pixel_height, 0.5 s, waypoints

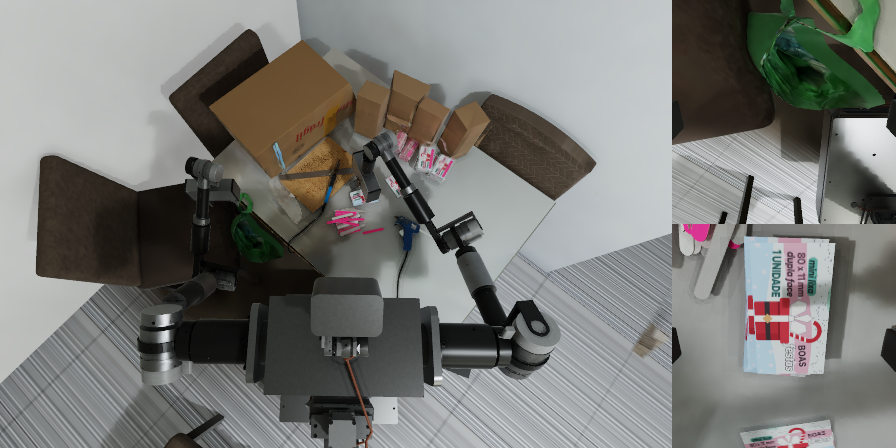R 100 1267 517, 0 100 -1, -32 1 95, 82. L -392 1241 456, 2 100 -1, 100 -2 0, 82. Camera 1354, 0 96 29, 100 0 0

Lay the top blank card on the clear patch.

R363192073500500499500 L224204113500500500500
